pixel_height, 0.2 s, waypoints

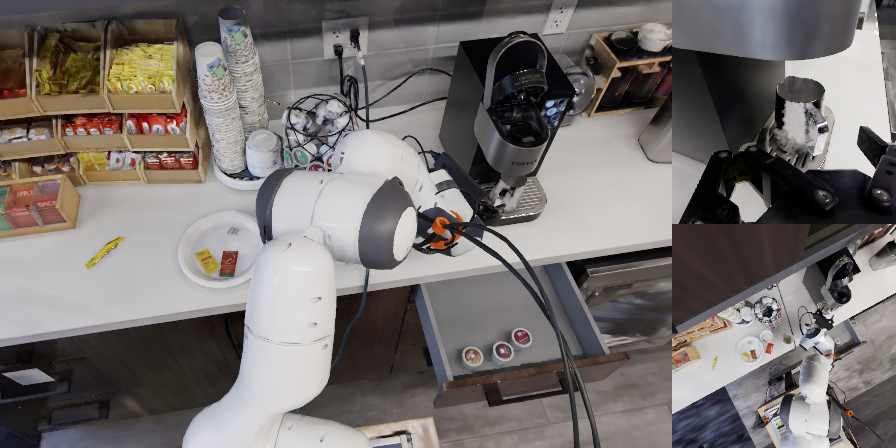R 367 949 764, 80 33 51, 53 3 -85, 84. Camera 1078, -1 81 58, 100 1 0

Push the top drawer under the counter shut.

R492209129501514510501
